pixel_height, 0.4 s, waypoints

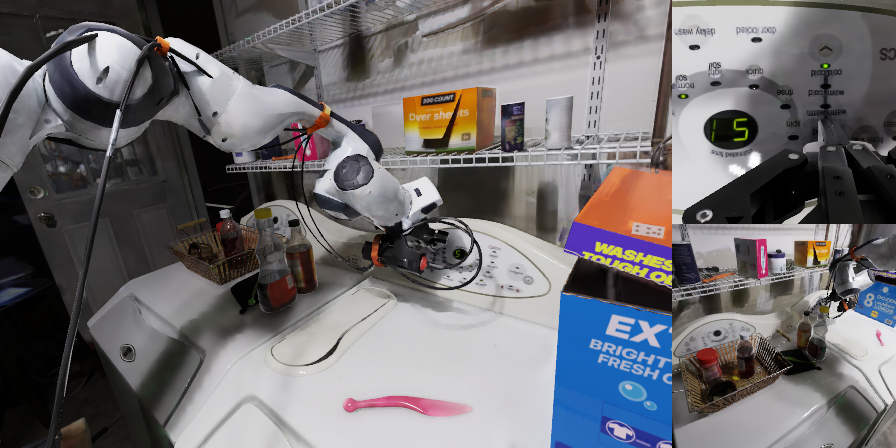R 192 305 737, 52 66 55, -72 -1 69, 0. Camera 417, -4 29 96, 99 12 0

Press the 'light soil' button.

R443261099500499500501
